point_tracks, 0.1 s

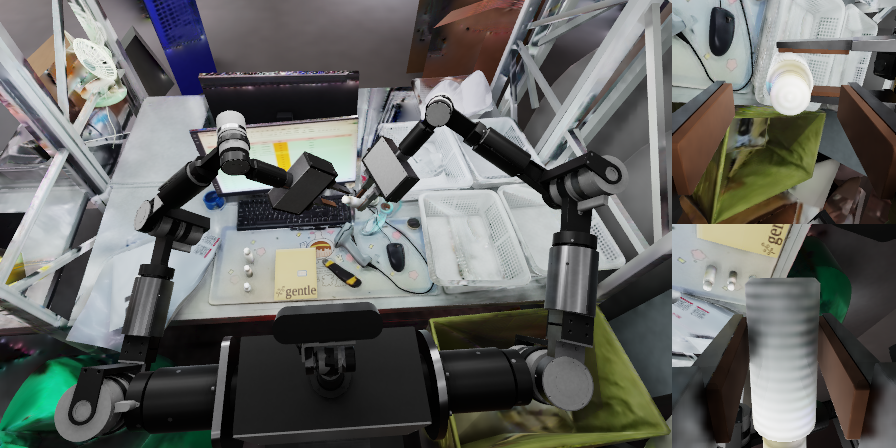R 62 -56 941, -55 63 55, 37 77 -51, 26. L 6 -66 890, 67 17 72, 65 -61 -46, 45. Camera 1172, 0 -56 -83
0: (388.5, 169.9, 0.875)
1: (356.1, 196.1, 0.953)
2: (363.2, 209.1, 0.930)
10: (302.6, 185.7, 0.804)
11: (347.1, 188.9, 0.875)
12: (329.9, 205.9, 0.905)

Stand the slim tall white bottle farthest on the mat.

0: (384.4, 168.5, 0.864)
1: (353.9, 198.7, 0.936)
2: (357.0, 204.6, 0.925)
10: (302.6, 185.7, 0.804)
11: (347.0, 188.9, 0.876)
12: (330.0, 205.8, 0.905)
